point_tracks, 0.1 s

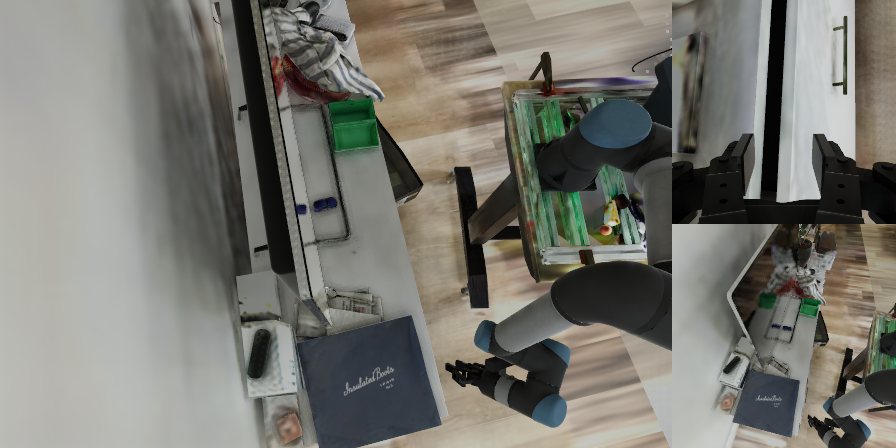R 351 418 1188, -54 -7 84, 84 -2 54, 36. Camera 1615, 1 -32 -95
0: (491.3, 382.9, 1.087)
1: (449.4, 368.7, 1.172)
2: (462.4, 364.6, 1.203)

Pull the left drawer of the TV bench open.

0: (484.9, 384.3, 1.137)
1: (444.9, 368.5, 1.220)
2: (457.0, 365.2, 1.251)
